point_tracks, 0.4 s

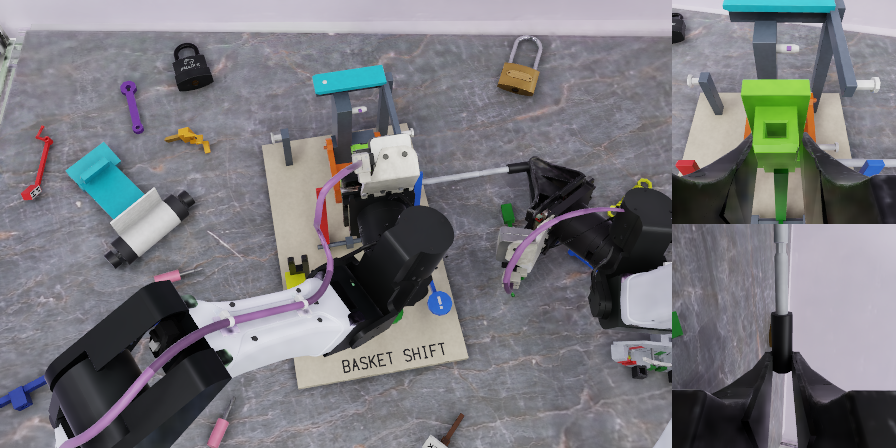R 269 -73 908, -63 -57 53, -5 -65 -76, 14. L 38 -65 825, -17 -83 54, 98 -16 6, 28. Camera 868, -1 -42 -91
0: (605.6, 220.7, 0.845)
1: (529.8, 179.7, 0.921)
2: (534.0, 162.5, 0.895)
10: (386.4, 253.4, 0.761)
11: (385.2, 168.6, 0.827)
12: (347.5, 174.8, 0.824)

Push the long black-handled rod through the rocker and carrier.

0: (605.6, 220.7, 0.845)
1: (530.7, 176.3, 0.916)
2: (533.2, 166.1, 0.901)
10: (385.7, 257.0, 0.768)
11: (374.3, 174.7, 0.833)
12: (358.7, 177.1, 0.832)
